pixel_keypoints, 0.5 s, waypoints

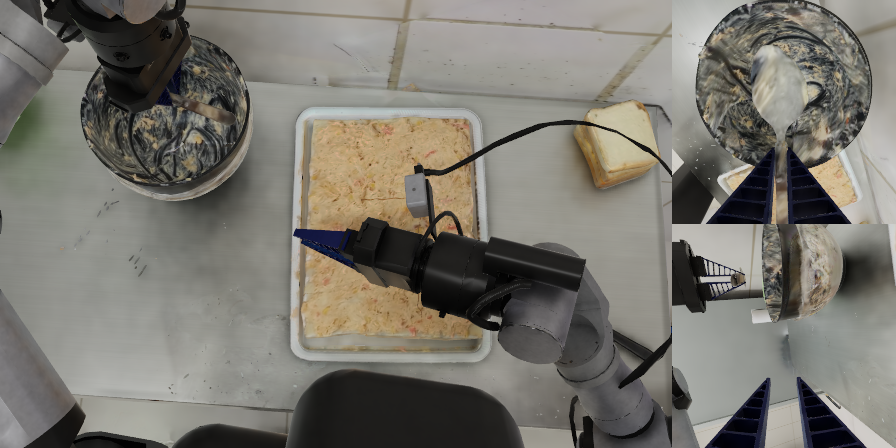R -37 16 799, -88 -29 36, 26 34 90, 28. L -207 -160 819, -5 22 97, 44 -87 22, 13. Camera 1001, 0 -24 -97

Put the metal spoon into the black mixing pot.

R560565500463509497476529502 L307233503333293501324312504
